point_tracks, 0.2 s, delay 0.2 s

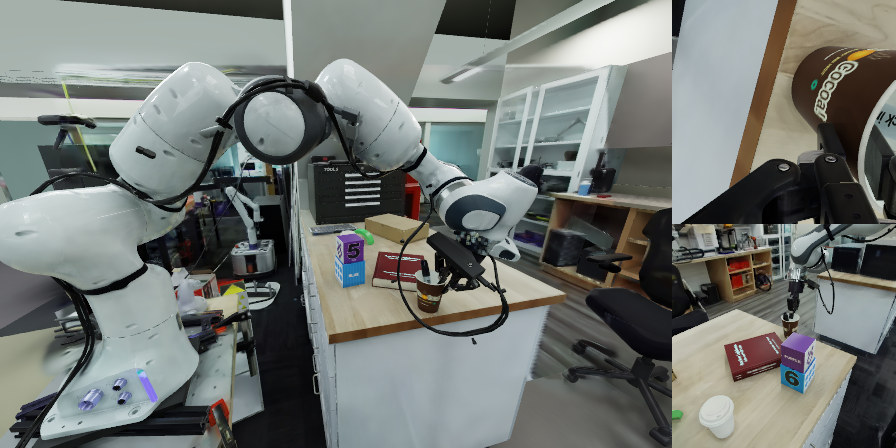R 310 182 642, -16 80 58, -43 -59 68, 17. Camera 455, -2 -96 -28
0: (463.9, 257.4, 0.572)
1: (448.2, 292.0, 0.629)
2: (438.4, 282.0, 0.655)

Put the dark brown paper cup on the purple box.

0: (462.4, 257.5, 0.571)
1: (445.7, 291.1, 0.631)
2: (438.1, 283.2, 0.651)
